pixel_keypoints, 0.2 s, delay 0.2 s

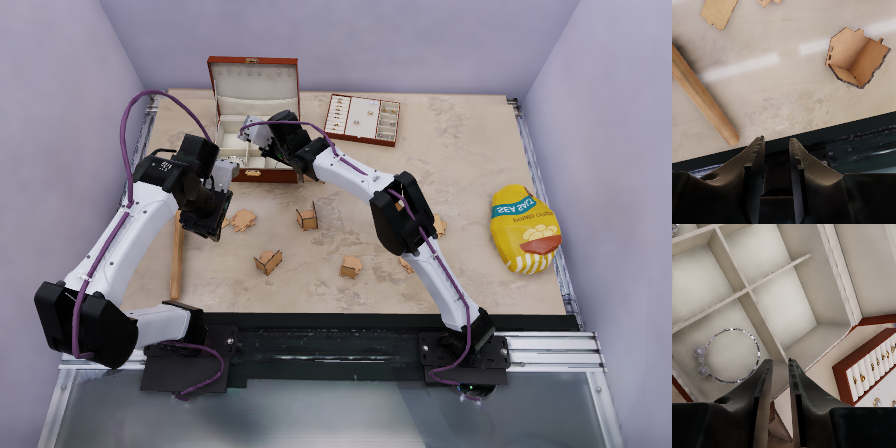R -132 -201 1099, -43 -32 85, 43 -90 -12, 13. L -263 18 888, 5 24 97, 96 26 -12, 21. Camera 960, 2 -47 -88

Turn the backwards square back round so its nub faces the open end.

R472387446455383453459370454 L355491500387517500367508500
